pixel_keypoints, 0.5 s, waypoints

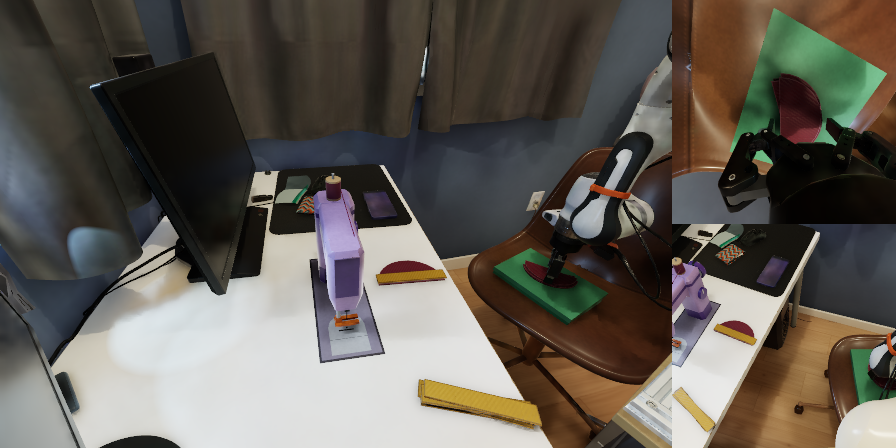R 687 162 945, 2 83 55, -61 45 -65, 89. Camera 460, -2 -83 -55

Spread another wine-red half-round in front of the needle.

R727530499713564489710585508
